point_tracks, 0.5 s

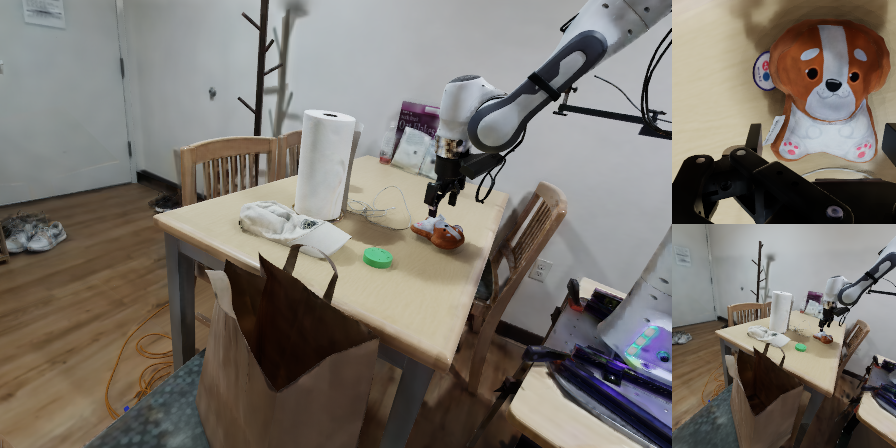R 296 -36 948, 2 84 54, -76 36 -54, 88. Camera 395, 16 -90 -40
0: (449.0, 171.1, 0.884)
1: (453.1, 204.6, 0.978)
2: (430.4, 217.9, 0.919)

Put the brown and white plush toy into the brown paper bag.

0: (446.6, 184.9, 0.894)
1: (450.0, 216.6, 0.989)
2: (428.0, 230.5, 0.929)
